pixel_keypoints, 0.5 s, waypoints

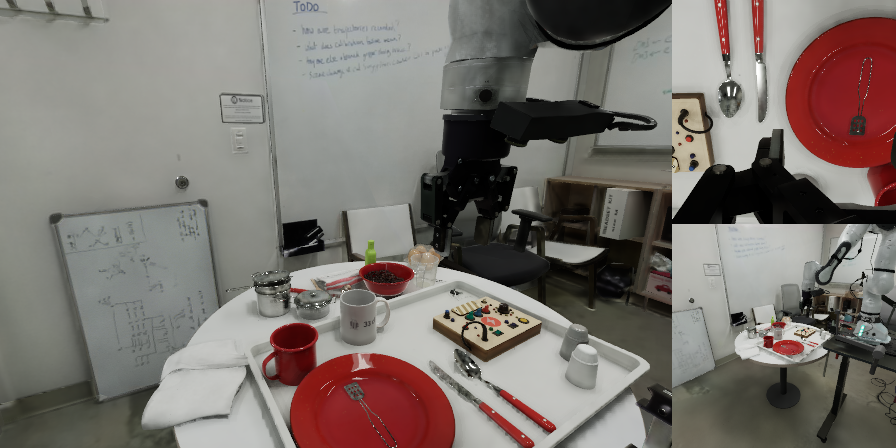R 165 27 424, 2 94 33, -89 16 -42, 64. Camera 445, -3 -97 -26

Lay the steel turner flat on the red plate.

R685210465703370454650373416
